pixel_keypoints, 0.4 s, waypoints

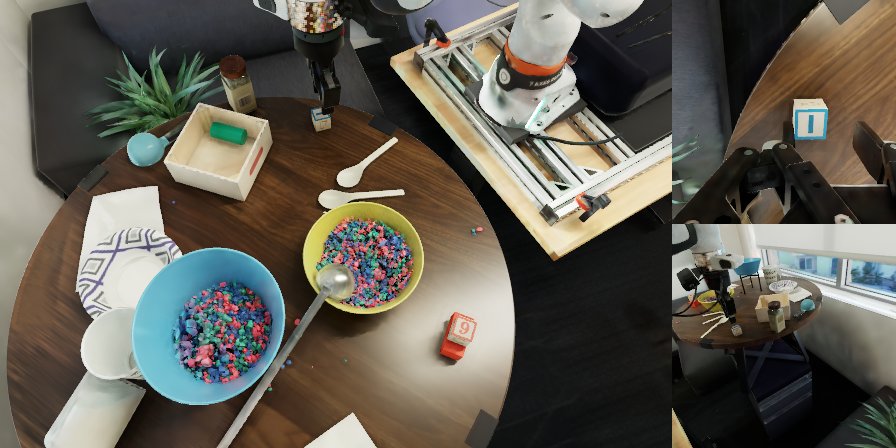R -21 -218 785, 4 46 89, 28 85 -45, 49. Camera 676, -1 -45 -89

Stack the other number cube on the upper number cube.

R481232508479291508490337507
